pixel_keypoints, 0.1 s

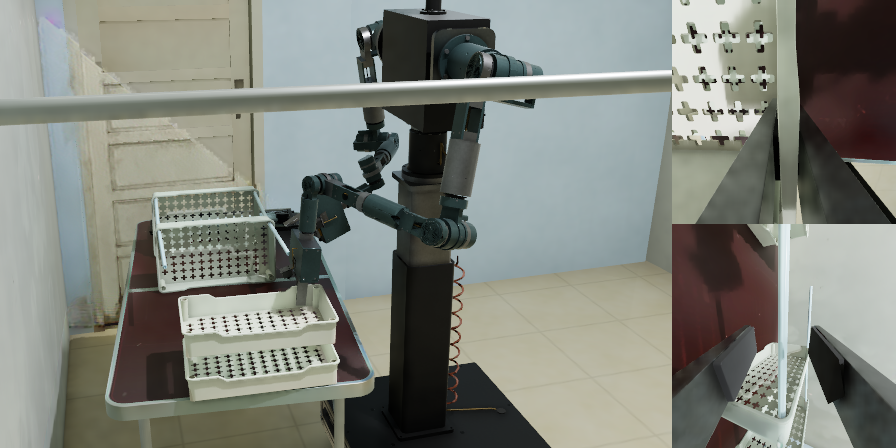R -120 19 2132, -83 46 -30, -33 -85 -40, 42. L -86 181 1886, -10 96 28, -23 -29 93, 3. Base. Camera 945, 0 -94 -34

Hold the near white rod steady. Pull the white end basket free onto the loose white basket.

R493480500459523499453498501 L470545503466612501468617505 B500500500
